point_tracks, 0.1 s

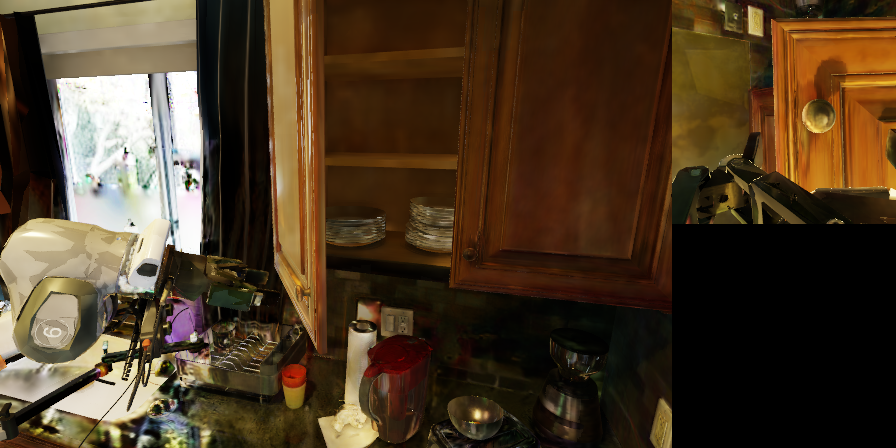R -102 103 615, 89 22 39, -35 -22 91, 85. Camera 856, 0 -97 -23
0: (196.2, 275.1, 0.568)
1: (280.0, 300.8, 0.568)
2: (267.1, 276.6, 0.663)

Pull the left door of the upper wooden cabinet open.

done
